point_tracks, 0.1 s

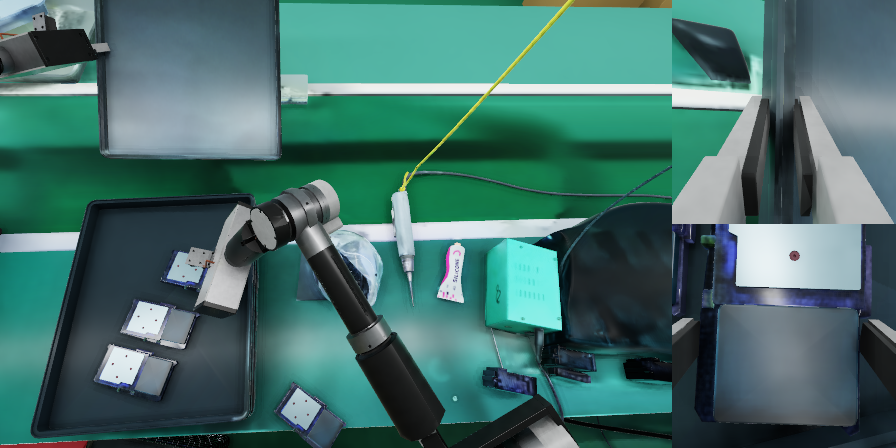R -214 90 605, -49 30 82, 18 -88 43, 64. L -431 -318 626, 27 -51 82, 95 -2 -33, 9. Camera 741, 4 -42 -91
0: (230.4, 260.9, 0.507)
1: (205.6, 299.2, 0.587)
2: (221.6, 253.3, 0.623)
10: (32.5, 55.7, 0.528)
11: (104.0, 47.1, 0.622)
12: (92.4, 50.0, 0.631)

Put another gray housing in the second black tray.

0: (203.7, 267.8, 0.499)
1: (187.0, 291.6, 0.589)
2: (196.7, 267.5, 0.607)
10: (32.6, 55.8, 0.528)
11: (102.2, 47.7, 0.623)
12: (94.2, 49.7, 0.630)
